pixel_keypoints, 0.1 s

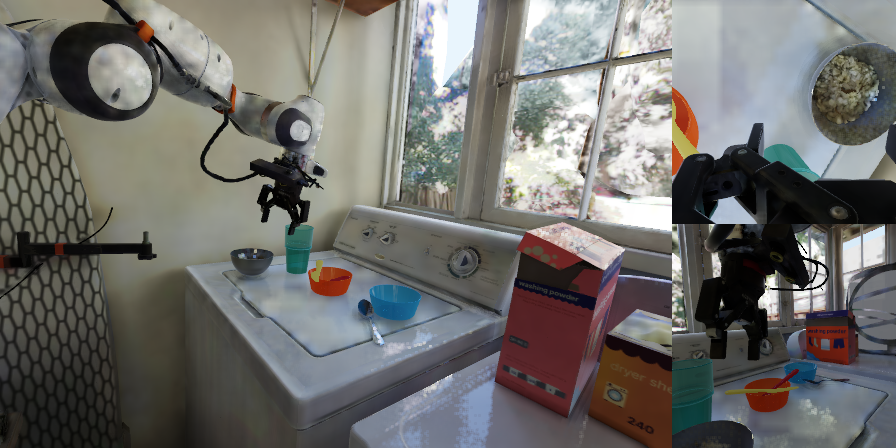R -161 13 898, -29 92 25, -85 -37 37, 88. Camera 320, 7 -99 -16

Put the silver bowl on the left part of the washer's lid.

R451443499456517500425495499
